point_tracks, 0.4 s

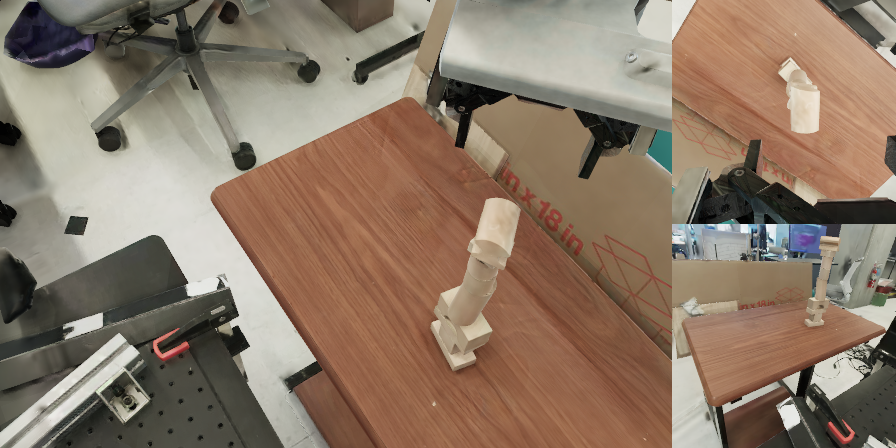R 139 -52 504, 0 56 83, -95 -27 18, 88. Camera 733, 0 -57 -82
0: (567.1, 26.0, 0.405)
1: (594.7, 173.1, 0.495)
2: (451.6, 137.4, 0.514)

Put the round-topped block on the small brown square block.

0: (570.8, 24.4, 0.406)
1: (597.5, 172.1, 0.495)
2: (454.1, 136.3, 0.515)
